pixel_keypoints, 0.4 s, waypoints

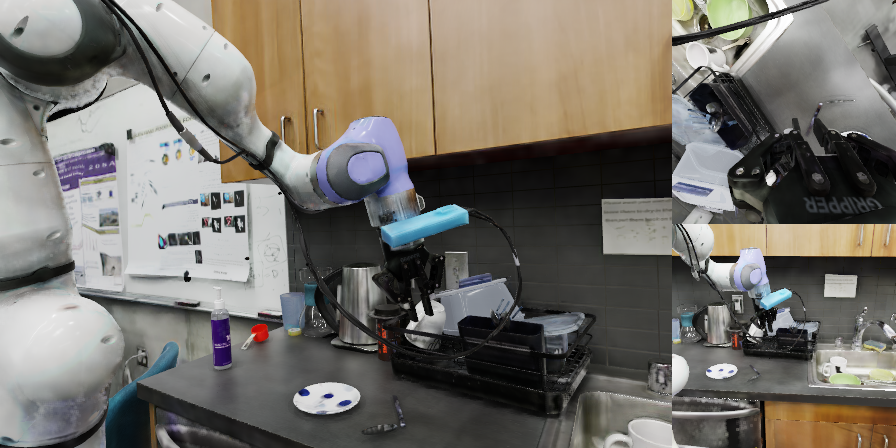R 149 154 708, 27 96 9, -92 28 -26, 27. Camera 387, -5 -100 -2

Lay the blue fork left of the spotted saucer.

R580504575617585548605597530
